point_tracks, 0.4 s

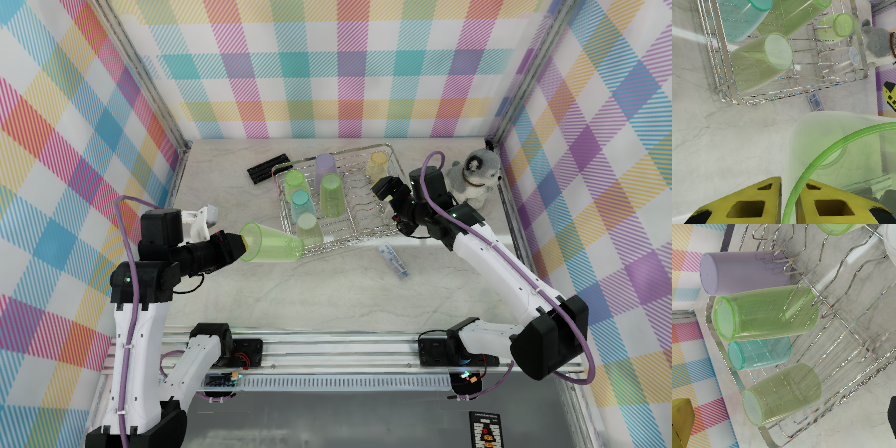R 128 -50 869, -44 -18 88, 58 69 43, 91. L -205 47 751, 56 -16 81, 74 -34 -58, 5. Camera 960, -1 -50 -86
0: (417.6, 211.4, 0.763)
1: (375.1, 188.1, 0.845)
2: (397.6, 219.6, 0.893)
10: (192.7, 258.7, 0.653)
11: (245.6, 243.9, 0.743)
12: (238.8, 247.4, 0.758)

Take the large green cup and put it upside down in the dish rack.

0: (427.0, 215.6, 0.752)
1: (377.0, 181.7, 0.763)
2: (382.2, 211.2, 0.853)
10: (236.8, 226.7, 0.730)
11: (290.0, 209.4, 0.767)
12: (288.8, 213.2, 0.785)
